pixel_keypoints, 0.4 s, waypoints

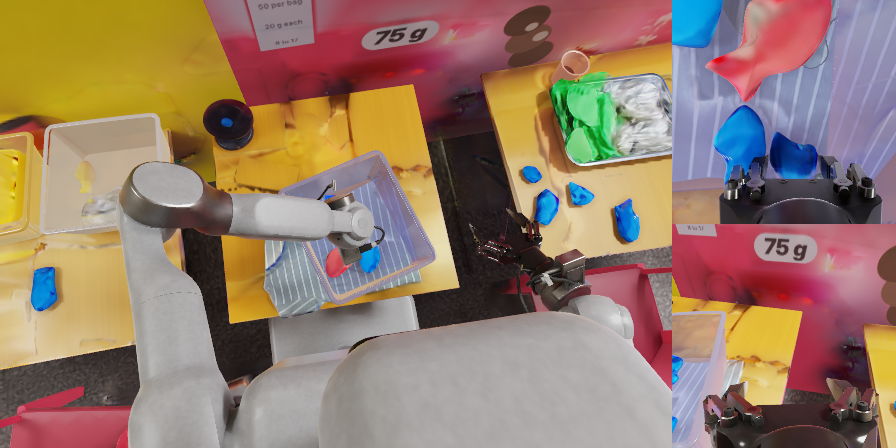R 329 -12 894, -31 -59 75, 92 -38 8, 88. L -51 -17 1103, -26 -6 96, -90 37 -22, 54. Camera 1129, 0 -23 -97

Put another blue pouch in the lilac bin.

R688546500629507500676477500 L492493491466498492494481493
